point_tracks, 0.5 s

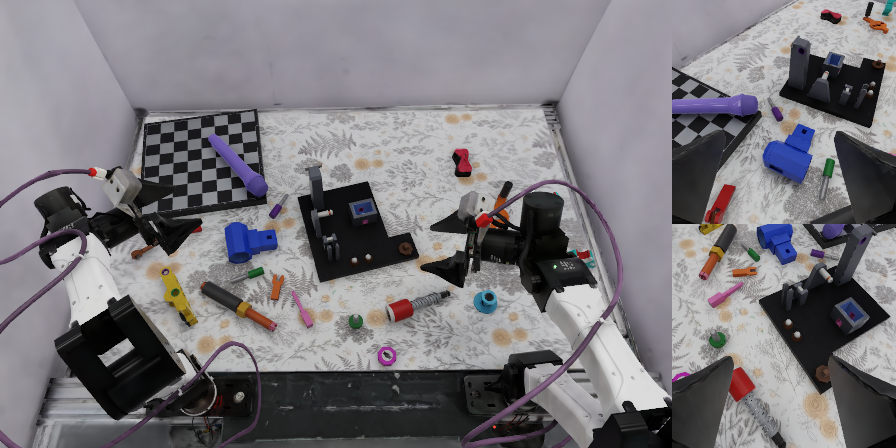R 173 40 848, -92 -12 37, 29 -85 43, 78. L -286 -36 870, 76 -52 39, 64 65 -41, 92. Camera 963, -2 -51 -86
0: (502.0, 256.1, 0.803)
1: (426.4, 270.4, 0.826)
2: (437.3, 223.1, 0.869)
10: (120.4, 239.1, 0.823)
11: (197.3, 224.4, 0.847)
12: (166.2, 186.0, 0.892)

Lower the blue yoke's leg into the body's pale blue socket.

0: (419.9, 248.7, 0.854)
1: (356.2, 272.0, 0.886)
2: (361.7, 232.0, 0.925)
10: (120.3, 239.0, 0.823)
11: (197.2, 224.3, 0.847)
12: (166.0, 186.0, 0.893)
